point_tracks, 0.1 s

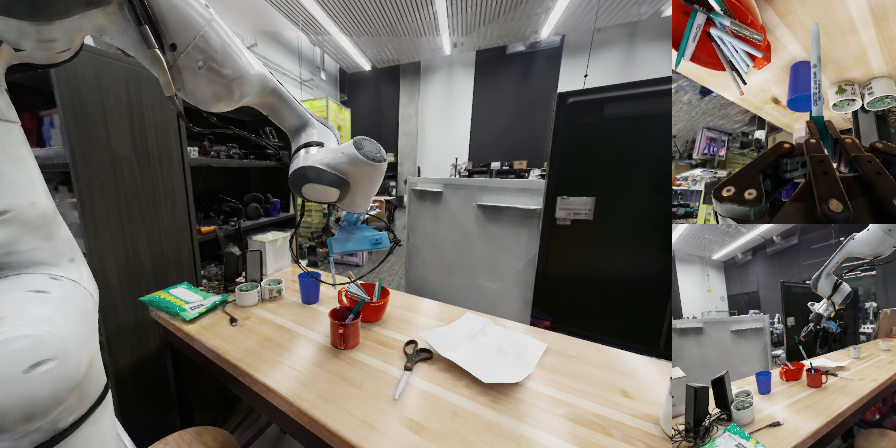R -15 73 733, -22 61 76, -94 7 -33, 12. Camera 447, -1 -98 -19
0: (340.7, 224.0, 0.641)
1: (336.1, 250.2, 0.738)
2: (324.9, 251.4, 0.727)

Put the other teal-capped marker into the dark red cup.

0: (341.9, 229.1, 0.640)
1: (335.0, 254.9, 0.734)
2: (328.0, 255.7, 0.728)
